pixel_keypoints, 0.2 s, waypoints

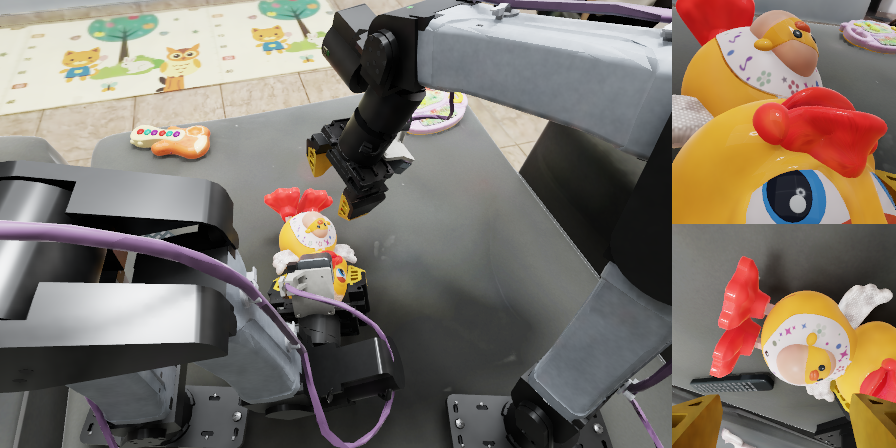R -4 -49 525, -39 52 76, 51 81 -29, 62. L -23 79 558, 0 -64 77, 99 -11 -9, 82. Camera 551, 2 -58 -81

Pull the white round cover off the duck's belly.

R533378514482443504511504496 L482685511503578513464583503
